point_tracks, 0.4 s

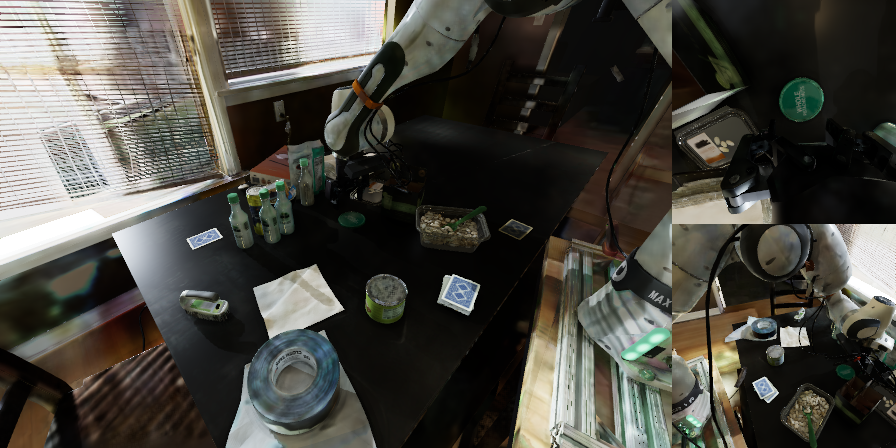R 39 -62 902, 3 81 59, -83 35 -44, 88. Camera 523, -3 -81 -59
0: (348.1, 170.3, 0.832)
1: (361.3, 199.5, 0.926)
2: (334.2, 210.2, 0.879)

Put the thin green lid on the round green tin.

0: (345.4, 177.8, 0.845)
1: (358.8, 205.9, 0.940)
2: (331.9, 216.8, 0.892)
